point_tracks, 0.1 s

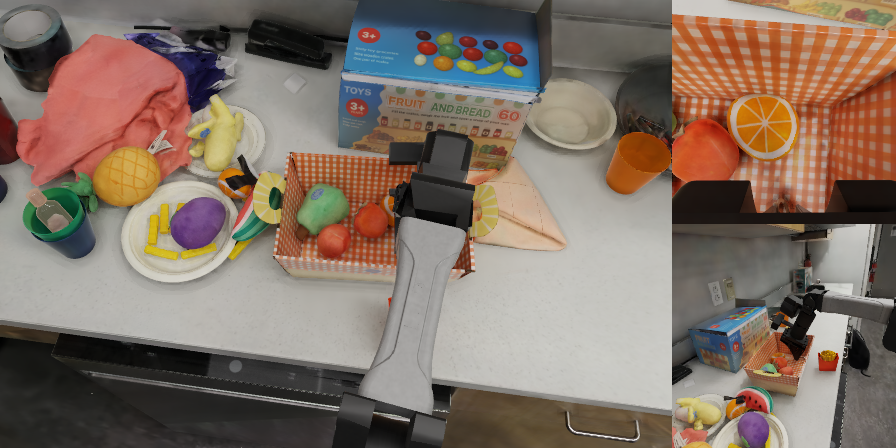R 116 47 832, 1 9 100, 100 0 -1, 15. Camera 769, 0 -51 -86
0: (426.9, 252.7, 0.712)
1: (402.7, 255.6, 0.832)
2: (426.3, 255.6, 0.832)

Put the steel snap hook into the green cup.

0: (427.0, 253.1, 0.711)
1: (407.6, 256.5, 0.830)
2: (421.2, 256.5, 0.830)
